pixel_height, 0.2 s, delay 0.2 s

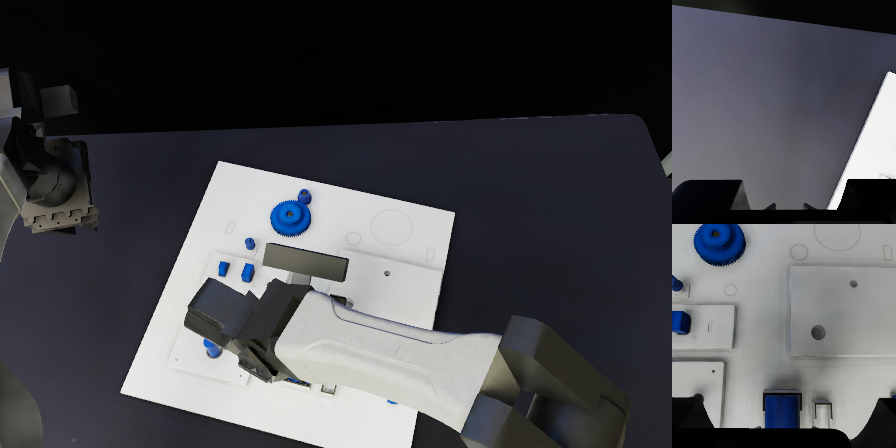R -40 768 241, 15 86 48, 97 -3 -24, 44. L -321 684 382, -8 91 41, 98 0 20, 24. Camera 820, 0 87 49, 100 0 0

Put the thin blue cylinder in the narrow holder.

R354364088503499507501 L082228137500500500500
